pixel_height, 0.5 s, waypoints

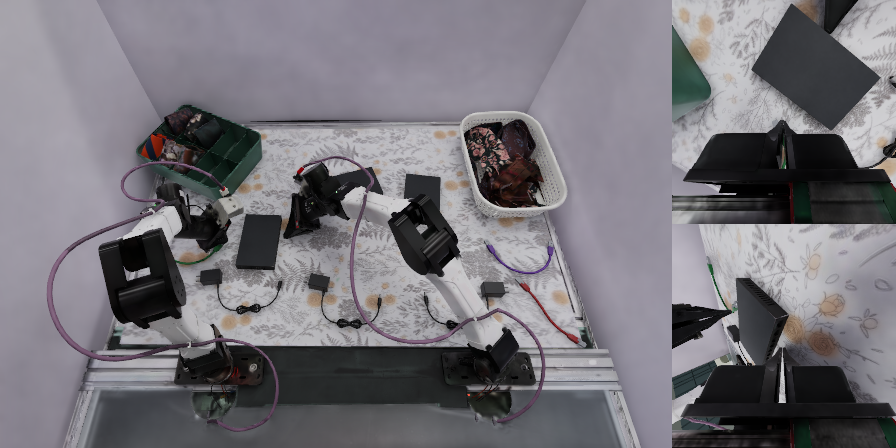R -152 937 544, -76 65 6, 64 72 26, 0. L -312 911 513, 49 77 39, 56 7 -83, 0. Camera 950, -2 85 52, 100 2 0

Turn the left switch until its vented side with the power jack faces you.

R287232017501500500500 L230244022501503495500
